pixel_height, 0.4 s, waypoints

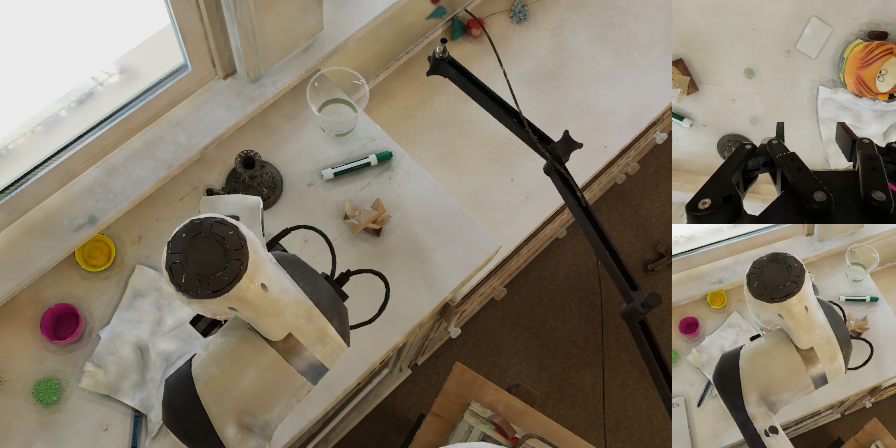R -114 858 241, -3 98 19, -69 12 -71, 55. Camera 1228, 0 93 37, 100 0 0

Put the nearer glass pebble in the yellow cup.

R316272257478505497483
